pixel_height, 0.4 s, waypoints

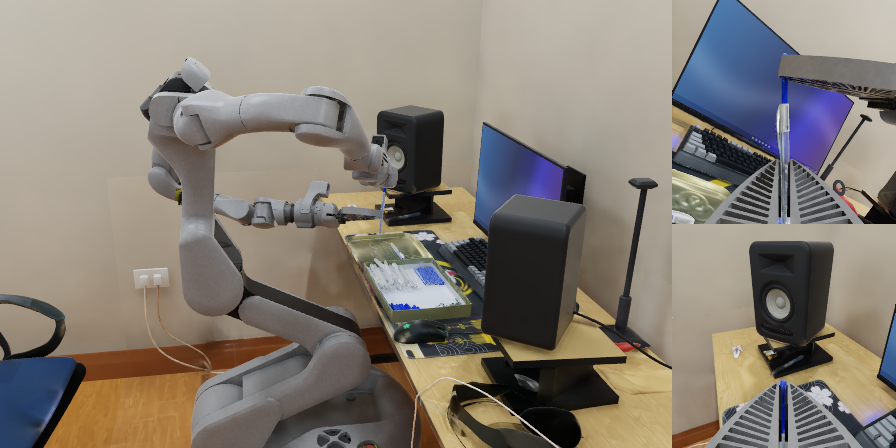R 141 574 1937, 20 40 89, 98 0 -22, 4. L 118 662 1891, 98 -4 -18, -18 -57 -80, 7. Camera 819, 0 34 94, 100 0 0

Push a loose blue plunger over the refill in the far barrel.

R384185233500500500496 L377214157500500500494
